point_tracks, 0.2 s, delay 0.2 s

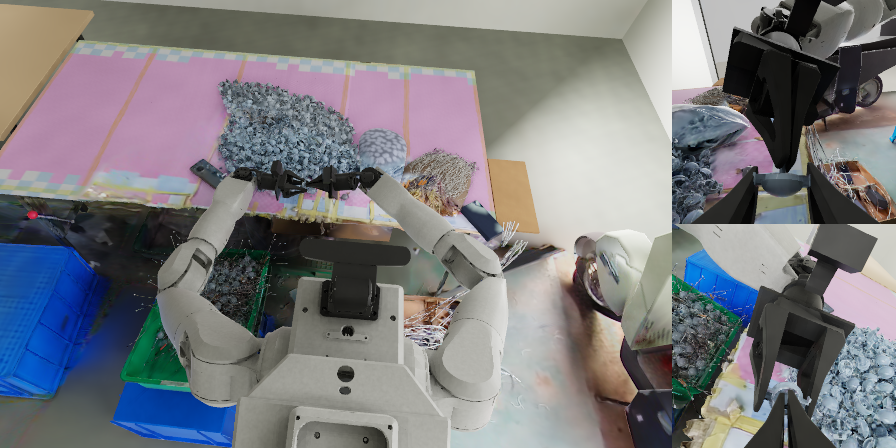R -90 -131 1364, -96 6 26, -2 -99 15, 2. L -106 -128 1378, 99 13 -5, -14 88 -46, 31. Camera 1214, 2 -54 -84
0: (343.9, 181.8, 1.332)
1: (309.2, 188.0, 1.362)
2: (309.2, 181.6, 1.365)
10: (269.9, 181.8, 1.384)
11: (303.3, 192.5, 1.366)
12: (306.0, 180.0, 1.390)

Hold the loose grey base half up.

0: (343.7, 181.8, 1.333)
1: (309.1, 190.4, 1.361)
2: (309.0, 179.6, 1.367)
10: (269.9, 182.2, 1.387)
11: (304.1, 189.1, 1.375)
12: (305.2, 184.2, 1.385)
